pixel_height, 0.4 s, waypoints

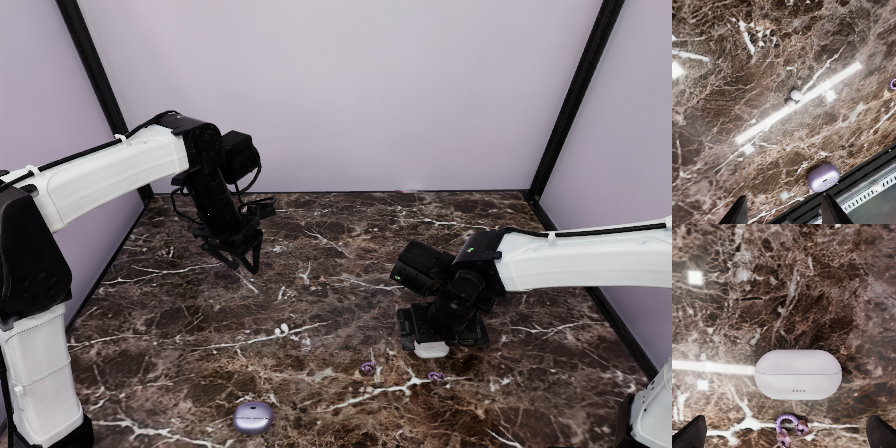R 168 590 380, -3 98 22, 100 1 8, 95. L -169 480 462, 21 97 -12, 85 -24 -46, 45. Camera 651, -1 64 77, 100 1 0

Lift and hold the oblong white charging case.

R433345030499501500500 L244265171500500500499
